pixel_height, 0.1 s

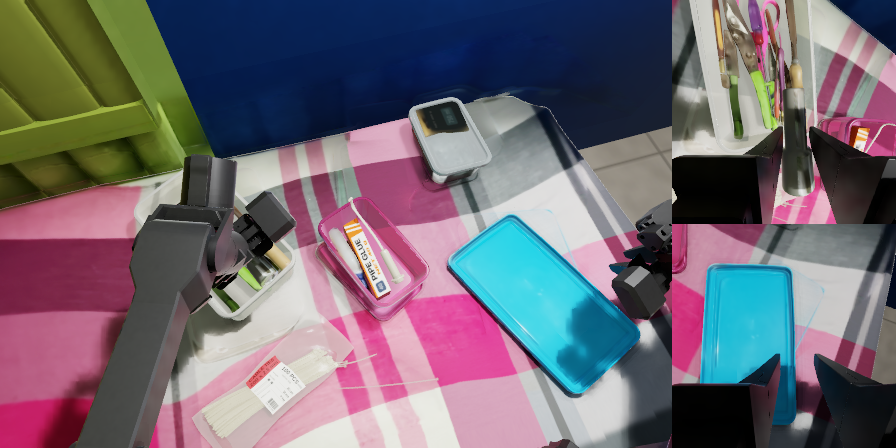R 434 641 229, -26 91 33, 79 0 61, 31. L -135 626 236, 5 94 35, 76 -26 59, 20. Camera 771, 0 91 41, 100 0 0

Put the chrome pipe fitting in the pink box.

R625261130500500500499 L274248152504507500480
